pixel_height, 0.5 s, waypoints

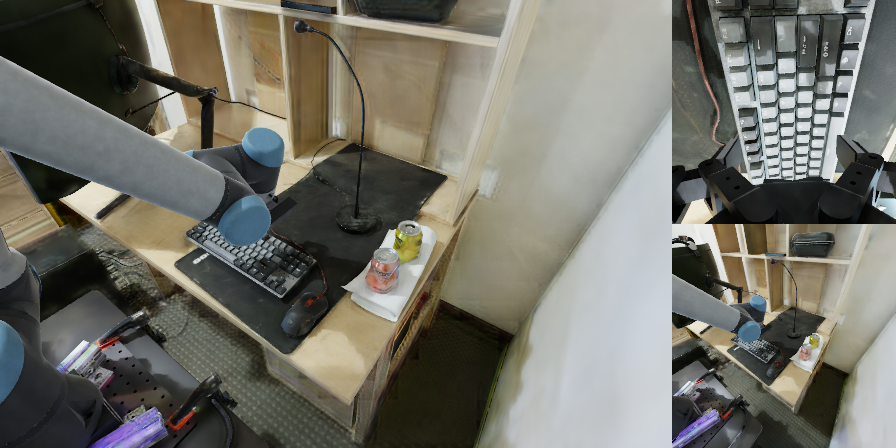R -207 567 615, -28 94 20, -57 1 -82, 85. Camera 649, 1 66 75, 100 -1 0

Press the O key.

R250233078500500500460
